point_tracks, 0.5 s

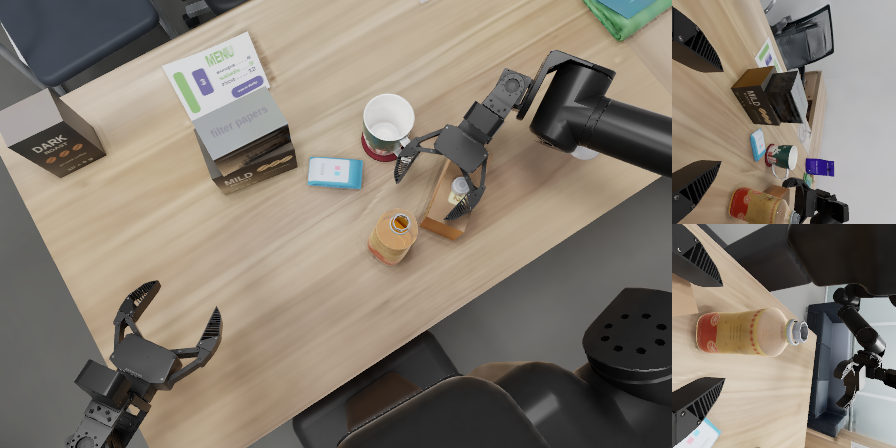R 133 -27 794, -57 78 27, -77 -62 14, 94. L -213 96 711, 37 -79 49, 92 38 -8, 94. Camera 874, 0 -22 -97
0: (461.7, 148.7, 0.762)
1: (443.2, 228.9, 0.786)
2: (388.4, 186.8, 0.802)
10: (147.5, 363.7, 0.652)
11: (227.5, 303.9, 0.706)
12: (159.1, 273.7, 0.715)

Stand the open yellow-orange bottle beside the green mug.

0: (438.3, 178.1, 0.778)
1: (421.1, 255.9, 0.801)
2: (367.8, 214.5, 0.818)
10: (147.8, 363.7, 0.652)
11: (227.8, 303.9, 0.706)
12: (159.2, 273.6, 0.715)
